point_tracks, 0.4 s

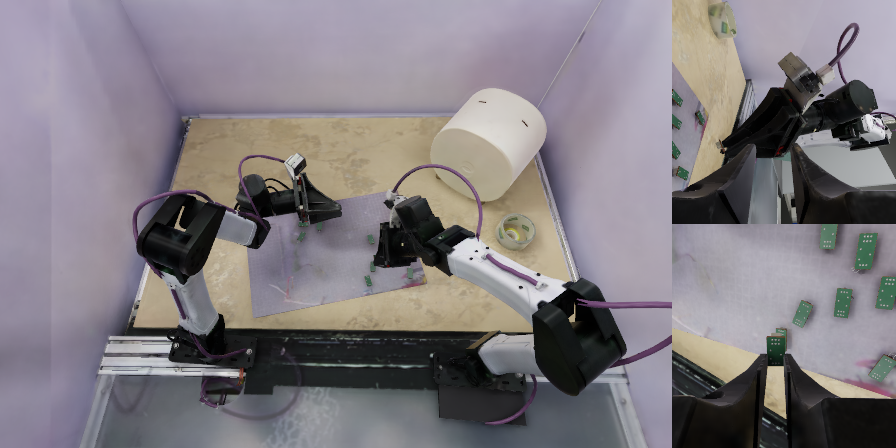R 106 84 893, -45 6 89, 89 -4 45, 13. L -1 -38 869, 99 -17 3, -3 -36 -93, 27. Camera 915, -3 -48 -87
0: (411.5, 260.3, 0.787)
1: (374.4, 259.5, 0.886)
2: (385.7, 258.4, 0.901)
10: (285.0, 216.2, 0.865)
11: (335.3, 203.6, 0.847)
12: (336.0, 211.6, 0.891)

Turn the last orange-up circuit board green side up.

0: (400.6, 269.0, 0.812)
1: (382.1, 269.9, 0.929)
2: (389.6, 268.2, 0.932)
